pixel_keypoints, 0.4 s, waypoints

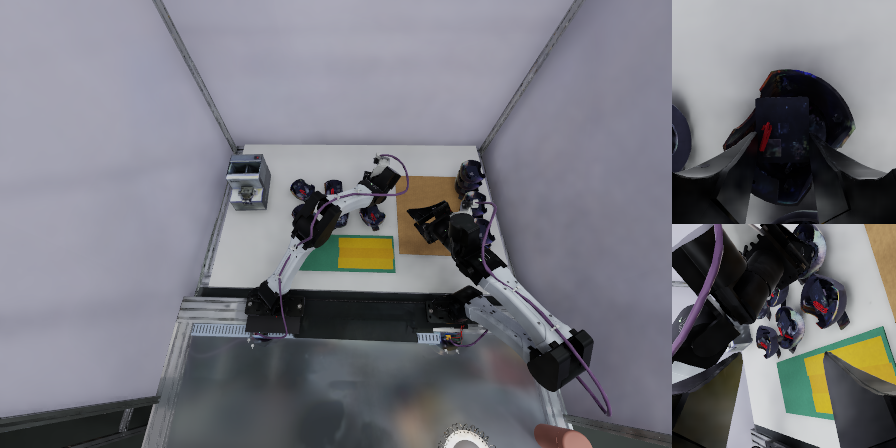R 254 -20 865, -29 -58 76, 49 59 64, 67. L 136 -140 1114, -1 -40 92, 98 17 8, 40. Camera 966, -3 -47 -88

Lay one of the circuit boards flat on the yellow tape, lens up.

R586521537569466504563490509 L537461488539447488528444489
